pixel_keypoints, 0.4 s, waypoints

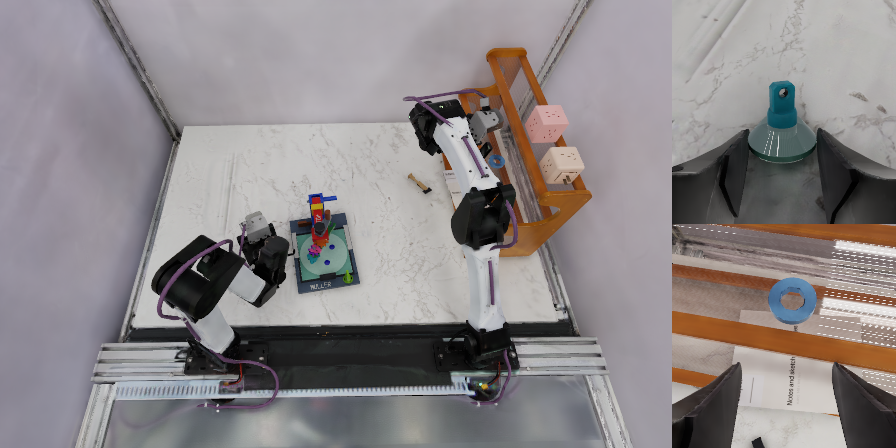R 368 -179 970, 89 0 45, 23 86 -46, 63. L -223 41 1046, -42 -60 68, 90 -39 21, 47. Camera 953, -1 -50 -87

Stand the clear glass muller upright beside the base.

R604392499633380501646419496 L434572503426527500419531509
